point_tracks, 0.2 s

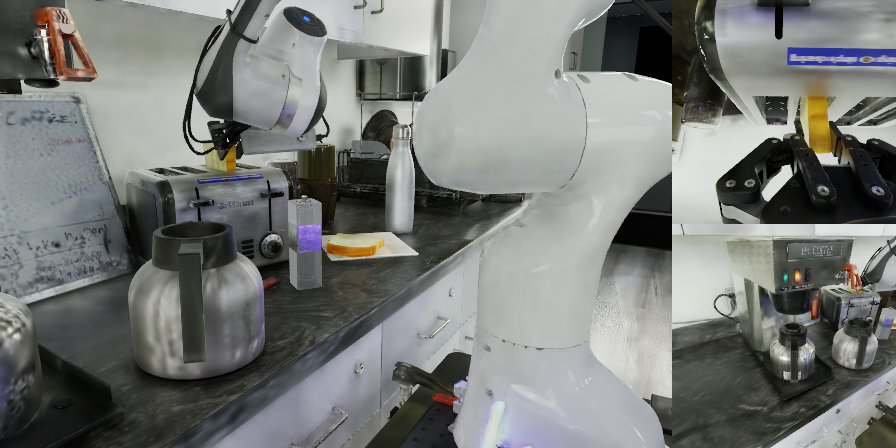R -204 -138 983, -47 44 76, -80 14 -58, 30. Camera 313, 0 -97 -23
0: (251.7, 115.1, 0.891)
1: (242.2, 152.0, 0.997)
2: (218.1, 153.5, 0.968)

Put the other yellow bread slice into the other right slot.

0: (258.4, 99.9, 0.865)
1: (247.8, 139.7, 0.971)
2: (223.4, 140.8, 0.942)
